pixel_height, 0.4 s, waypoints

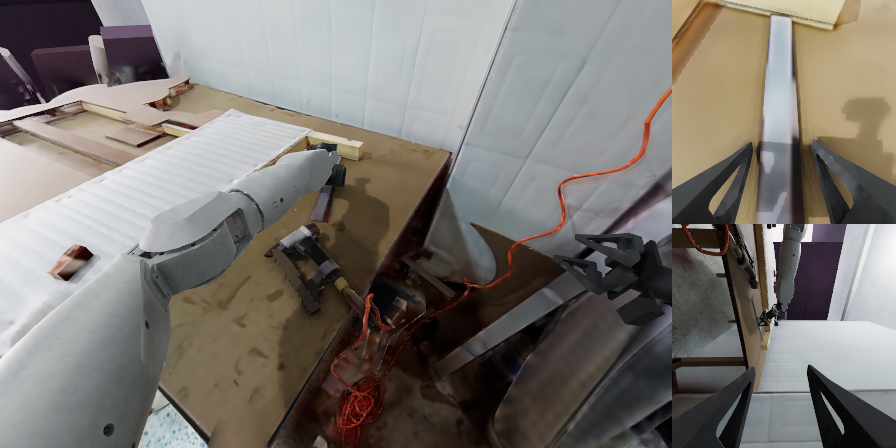R 445 368 309, -84 -1 55, 0 -100 -1, 61. L -19 531 764, 9 79 61, 99 0 -14, 70. Base. Camera 545, 0 70 72, 100 0 0

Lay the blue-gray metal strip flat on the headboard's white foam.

R572250178500499500502 L330181014501499500501 B500500500
